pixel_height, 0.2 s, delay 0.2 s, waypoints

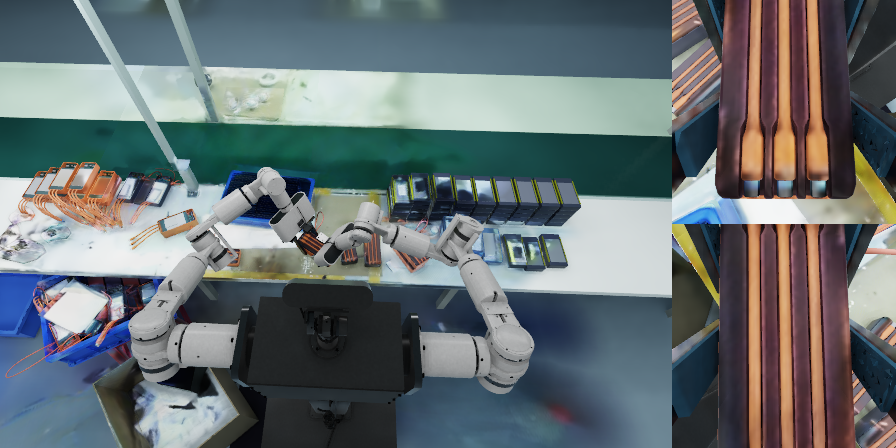R -54 1186 598, -40 87 30, 58 -1 81, 67. L -92 1188 624, 39 87 -30, -58 -1 -81, 68. Camera 1349, 0 86 51, 100 0 0

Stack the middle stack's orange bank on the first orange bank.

R321250164500500500527 L310244161500501499459
